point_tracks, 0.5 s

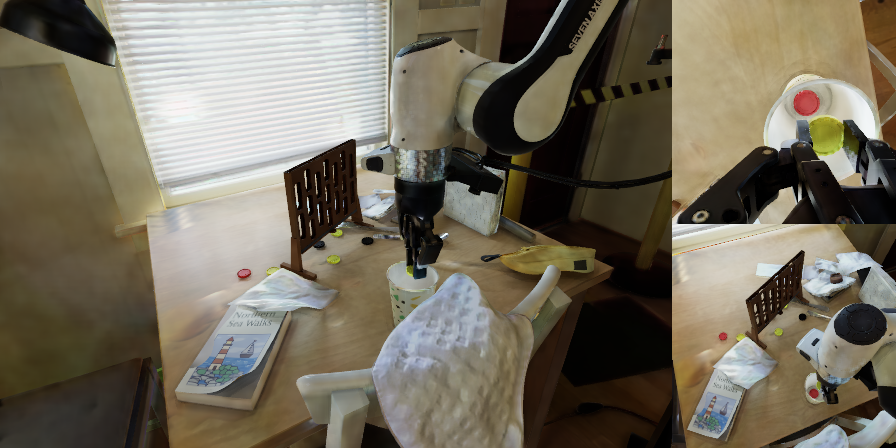R 138 73 637, 7 88 47, 18 46 -87, 29. Camera 501, -6 -88 -47
0: (418.7, 203.0, 0.580)
1: (411.1, 258.6, 0.659)
2: (421.7, 274.5, 0.616)

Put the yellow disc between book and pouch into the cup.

0: (416.9, 224.5, 0.599)
1: (412.4, 280.9, 0.664)
2: (416.4, 287.6, 0.646)
